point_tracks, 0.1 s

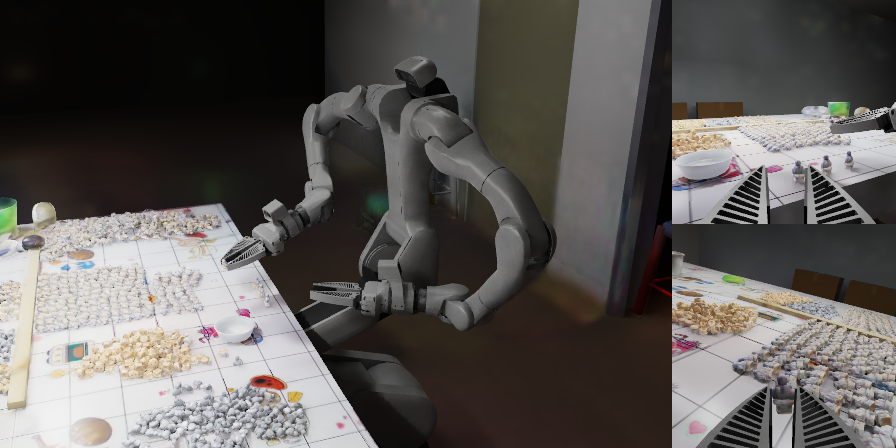R -288 105 1864, -73 48 -48, -68 -42 60, 20. L -46 167 1719, -99 -7 13, 15 -34 93, 32. Base. Camera 805, 0 -94 -34
0: (263.4, 240.9, 1.922)
1: (232.8, 266.5, 1.852)
2: (224.2, 259.7, 1.876)
10: (365.8, 295.4, 1.703)
11: (319.3, 287.0, 1.743)
12: (315.7, 296.0, 1.694)
base: (0.000, 0.000, 0.000)

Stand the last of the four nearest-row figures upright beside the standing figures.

0: (275.8, 244.3, 1.944)
1: (242.4, 263.5, 1.871)
2: (235.2, 257.4, 1.897)
10: (365.8, 295.3, 1.703)
11: (319.3, 286.8, 1.743)
12: (315.7, 296.1, 1.694)
